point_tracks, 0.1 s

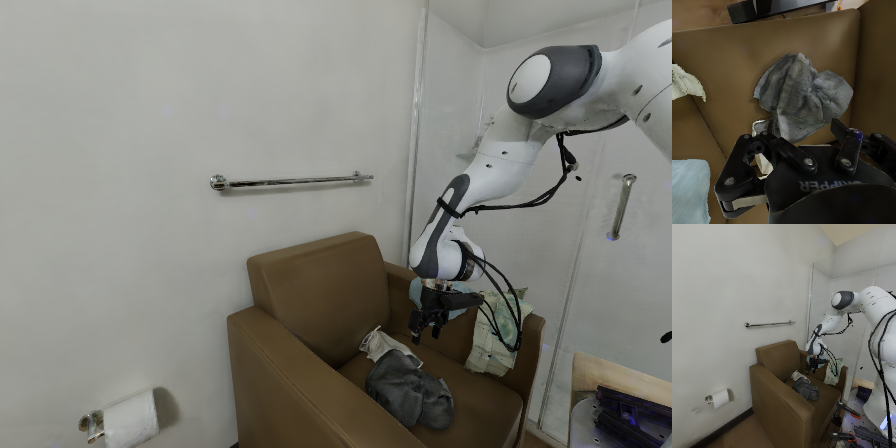R 262 345 788, -15 98 13, -83 -6 -56, 88. Camera 400, 0 -98 -21
0: (433.1, 302.7, 0.773)
1: (436.4, 337.9, 0.818)
2: (412.8, 344.7, 0.758)

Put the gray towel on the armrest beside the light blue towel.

0: (432.4, 304.3, 0.773)
1: (435.8, 339.4, 0.818)
2: (412.1, 346.3, 0.758)
